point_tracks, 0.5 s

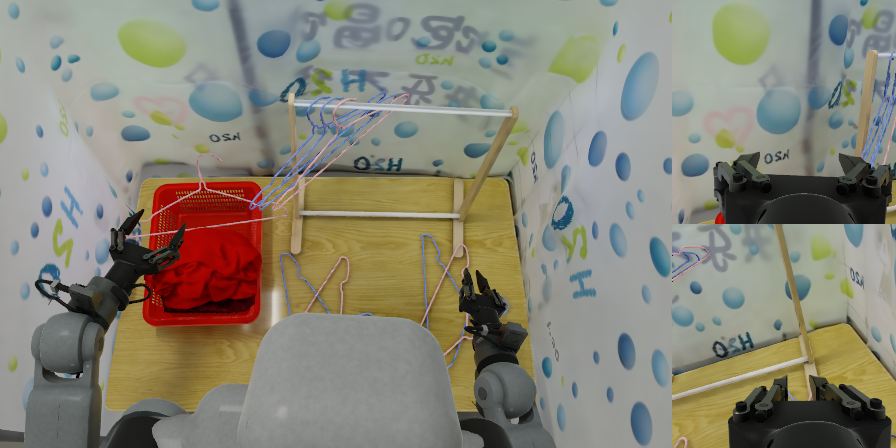R 294 106 1216, -1 -61 79, 96 21 18, 26. L -328 -10 1069, 32 -72 61, 95 29 -15, 89. Camera 1352, 0 -38 -93
0: (484.2, 313.7, 1.120)
1: (462.1, 270.8, 1.212)
2: (481.8, 275.0, 1.220)
10: (129.0, 267.4, 0.996)
11: (189.4, 227.0, 1.061)
12: (137.7, 210.4, 1.077)

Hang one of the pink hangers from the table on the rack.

0: (466.5, 320.8, 1.167)
1: (448.4, 281.9, 1.265)
2: (466.2, 288.7, 1.274)
